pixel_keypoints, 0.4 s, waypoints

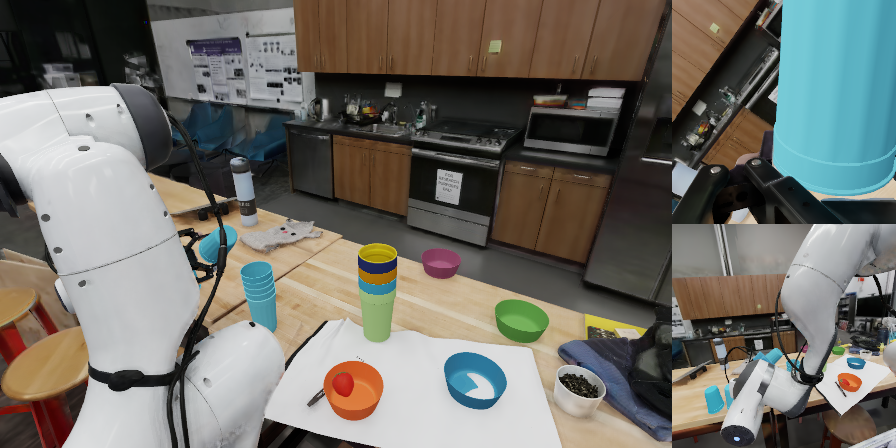R -311 64 964, 69 -25 68, 43 90 -10, 75. Camera 653, -4 -90 -43

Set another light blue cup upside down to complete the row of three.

R335585550372551558383572544
